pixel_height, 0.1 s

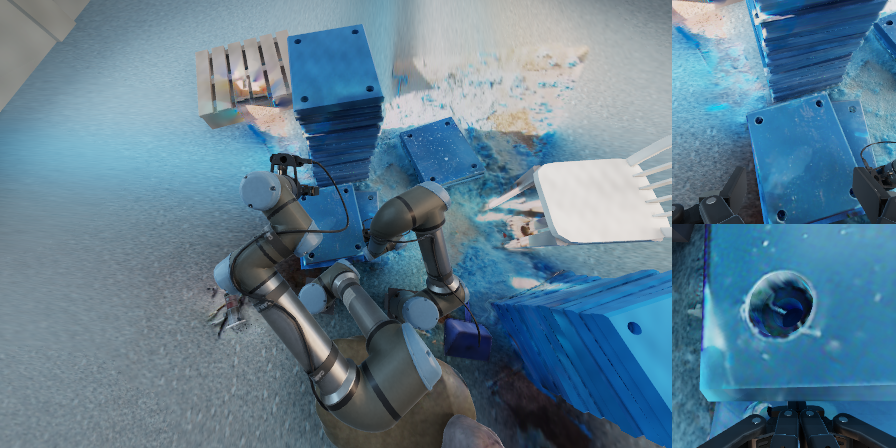R 134 1237 226, -29 91 -30, -12 27 95, 1. L -160 590 317, 3 87 49, 99 2 -10, 88. Camera 1317, -6 95 30, 100 6 0

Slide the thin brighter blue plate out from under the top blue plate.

R367248083499501501499
